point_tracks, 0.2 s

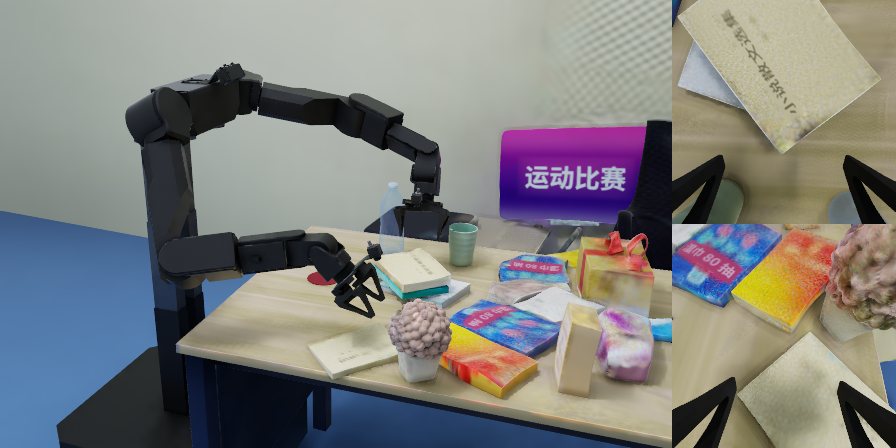R 86 179 1613, 69 72 2, -30 31 -90, 87. L 228 27 1976, -11 99 -2, -95 -9 30, 100. Camera 820, 0 -94 -34
0: (337.4, 265.4, 1.610)
1: (380.5, 294.8, 1.661)
2: (368.4, 314.7, 1.565)
10: (424.2, 190.3, 1.978)
11: (398.3, 232.0, 1.994)
12: (441.5, 236.3, 1.958)

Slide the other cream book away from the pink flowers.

0: (334.2, 266.3, 1.598)
1: (380.3, 298.0, 1.632)
2: (360.4, 317.4, 1.542)
10: (424.3, 190.3, 1.978)
11: (398.2, 232.0, 1.994)
12: (441.6, 236.3, 1.958)
